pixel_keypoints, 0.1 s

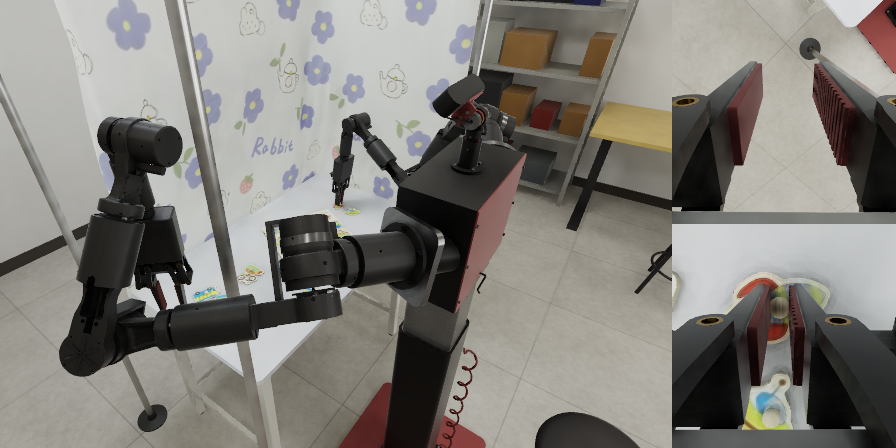R 13 -100 1755, -10 76 64, 58 -48 66, 11. L -328 159 812, -1 81 59, 99 -8 13, 31. Camera 931, 0 -83 -56

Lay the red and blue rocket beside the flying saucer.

R506432500500470497507461504 L323550500352615501323620500
